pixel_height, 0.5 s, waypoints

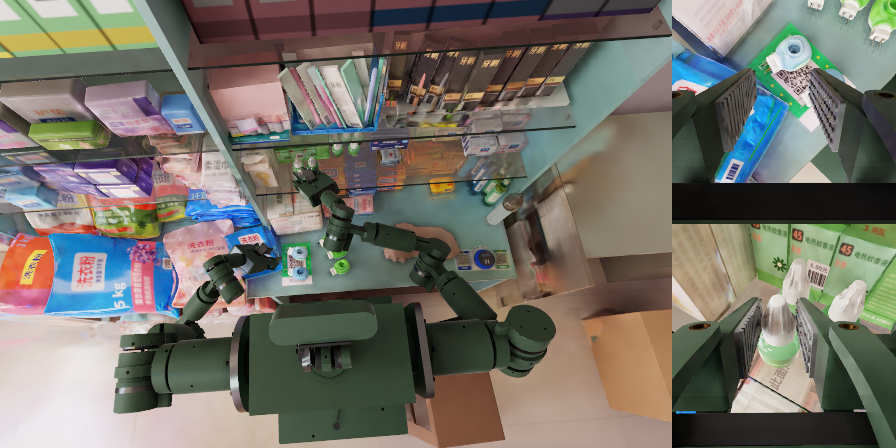R -139 1055 560, -42 63 66, 84 0 54, 25. L -241 1207 317, 27 91 30, 75 0 -66, 39. Camera 1397, -2 94 34, 100 2 0

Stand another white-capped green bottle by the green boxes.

R300175334500500500490 L274255191500500500502
